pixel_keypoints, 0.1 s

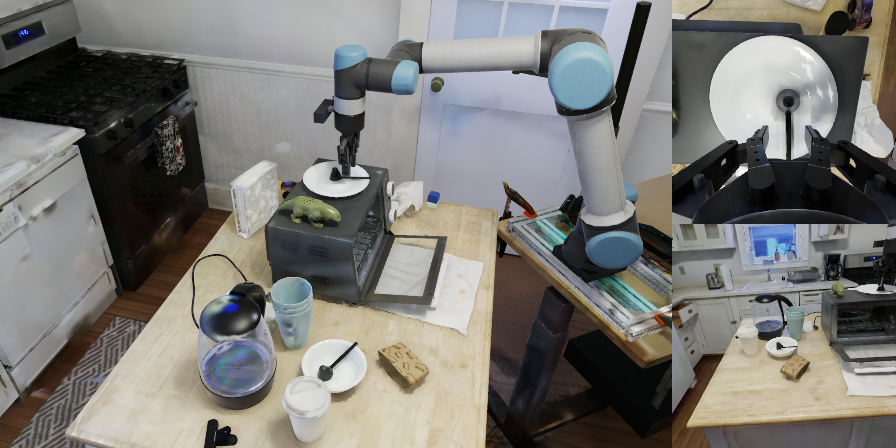R 34 -152 1399, 1 81 58, 29 -56 78, 45. Camera 951, 0 -81 -58

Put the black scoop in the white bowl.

R512359510510428515514415504
